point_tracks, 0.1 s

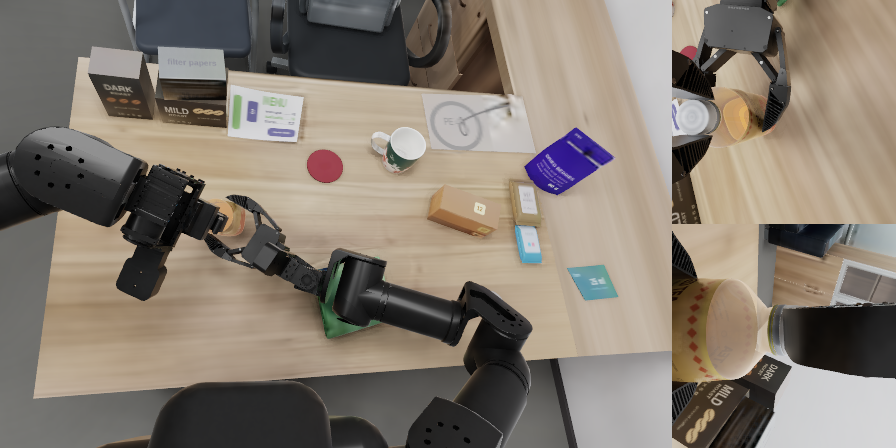R -238 -19 844, -83 -53 17, 54 -84 5, 76. L -223 -16 740, -3 1 100, -90 -44 -3, 30. Camera 946, 21 -32 -92
0: (264.9, 247.1, 0.824)
1: (203.1, 234.8, 0.842)
2: (229.8, 194.5, 0.846)
10: (186.0, 212.1, 0.620)
11: (194.9, 208.6, 0.739)
12: (220.9, 221.3, 0.740)

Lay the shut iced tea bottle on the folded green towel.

0: (264.8, 247.2, 0.823)
1: (208.7, 226.2, 0.843)
2: (223.9, 203.3, 0.845)
10: (186.0, 212.2, 0.620)
11: (202.6, 212.6, 0.739)
12: (213.1, 217.6, 0.740)
